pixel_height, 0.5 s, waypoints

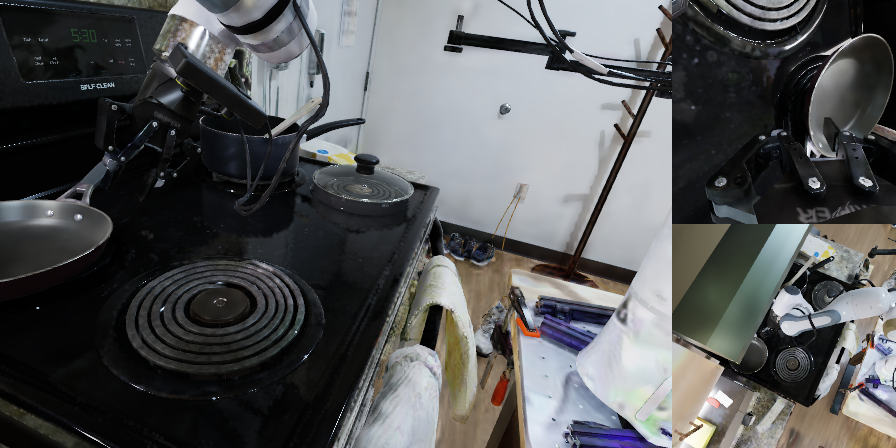R -246 214 480, -35 86 -38, -58 -52 -63, 42. Camera 300, 5 44 90, 99 -12 0

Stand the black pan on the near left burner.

R101225042500500501501
